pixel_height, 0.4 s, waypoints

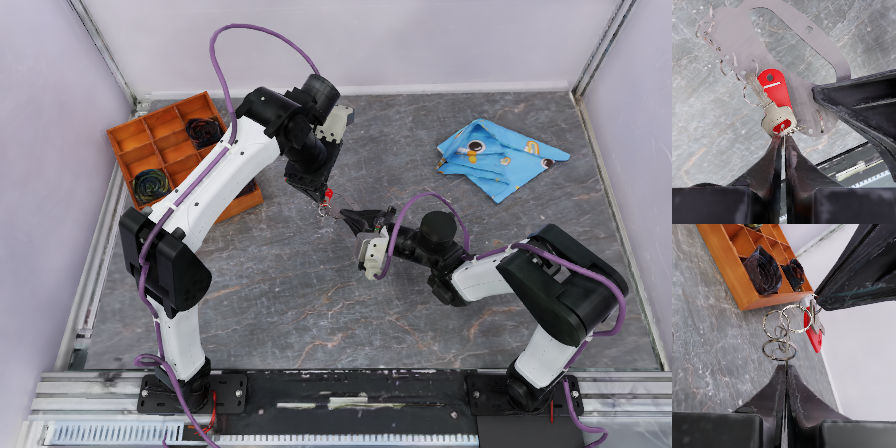R -12 797 462, -93 -1 37, 24 -77 59, 2. L -57 748 479, 26 94 22, 89 -14 -44, 2. Camera 955, -3 87 49, 100 4 0

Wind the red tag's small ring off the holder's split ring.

R343219152497496498498 L322195203501499499498
